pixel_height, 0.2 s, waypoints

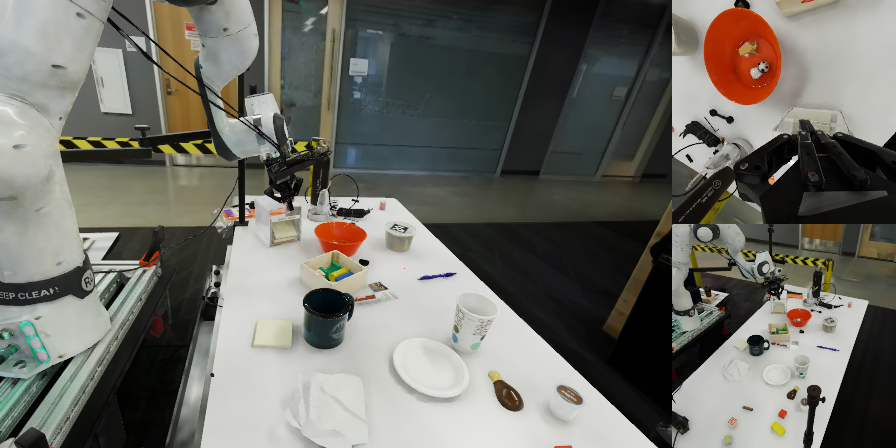R -112 386 978, 26 95 18, -78 31 -54, 0. Camera 531, 4 40 91, 100 -9 0

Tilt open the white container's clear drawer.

R288210138500500501501
